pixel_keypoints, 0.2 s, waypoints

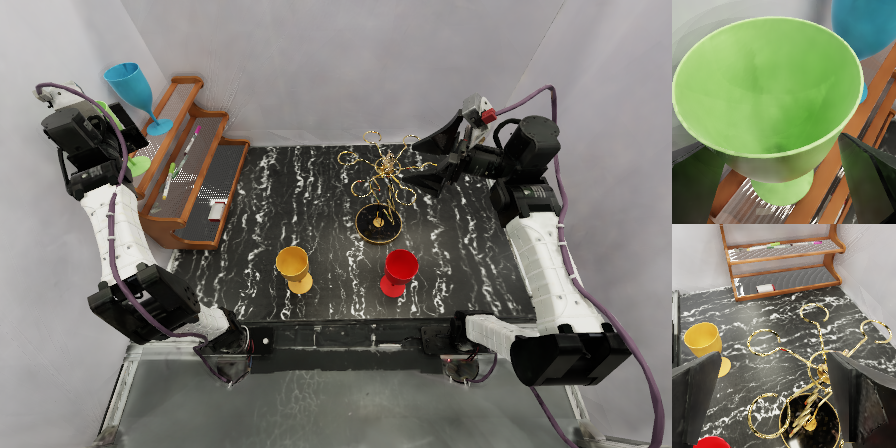R 160 -132 586, -94 -28 20, 34 -81 48, 88. L -528 -203 670, -51 -63 59, 85 -47 24, 88. Camera 851, -3 -51 -86

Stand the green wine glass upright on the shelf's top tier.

R637425500571431503582379497 L280409498302357499252386497
